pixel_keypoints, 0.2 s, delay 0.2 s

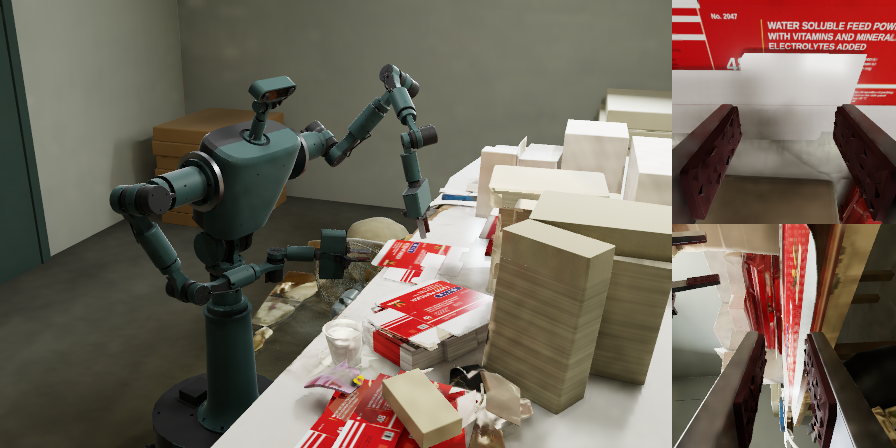R 93 98 2113, 99 3 10, -7 93 37, 17. L 266 22 2056, 23 94 26, 32 -33 89, 42. Base. Camera 831, 0 -94 -34

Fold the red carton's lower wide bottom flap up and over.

R483544498522535497521555498 L571421493583470502576486483 B500500500
